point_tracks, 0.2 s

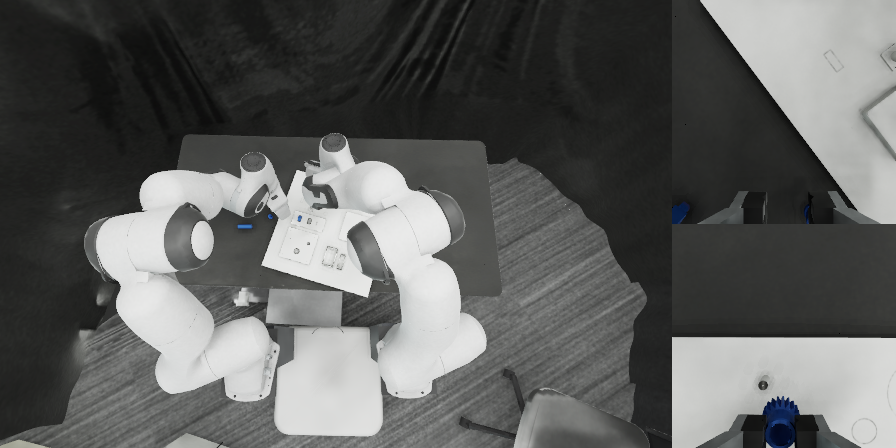R -3 -138 1202, 1 30 95, 96 27 -10, 15. L -223 -83 1199, 1 31 95, 59 76 -25, 22. Camera 1177, -1 -31 -95
0: (334.6, 169.4, 1.088)
1: (330.4, 183.6, 1.204)
2: (339.8, 186.2, 1.200)
10: (265.7, 186.4, 1.084)
11: (275.9, 204.8, 1.193)
12: (269.4, 196.0, 1.204)

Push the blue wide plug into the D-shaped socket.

0: (329.8, 170.7, 1.099)
1: (328.2, 185.1, 1.215)
2: (333.6, 186.6, 1.213)
10: (251.6, 178.5, 1.094)
11: (261.7, 198.8, 1.201)
12: (258.7, 188.1, 1.214)
